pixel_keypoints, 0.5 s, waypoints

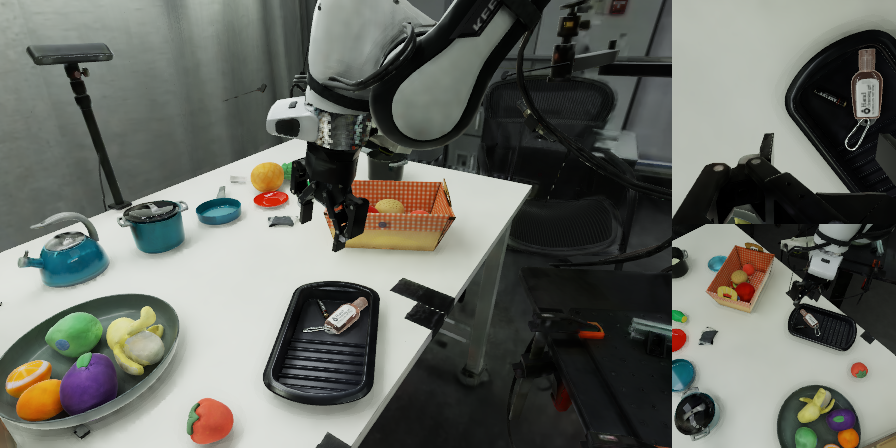R -23 15 618, -13 78 62, 66 53 -53, 77. Camera 472, -3 -88 -48

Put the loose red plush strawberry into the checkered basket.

R365553222382632277386725183
